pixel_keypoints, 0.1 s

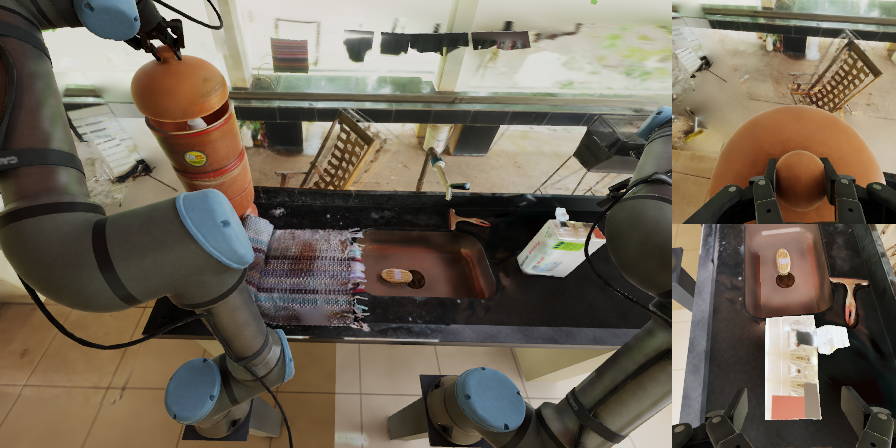R 790 -20 828, -48 56 67, 8 -74 67, 88. L -406 -409 683, -10 7 99, 99 -11 11, 44. Camera 894, 2 -63 -78

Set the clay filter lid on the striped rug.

R819451500780513496757470503 L314188494346249492335249498
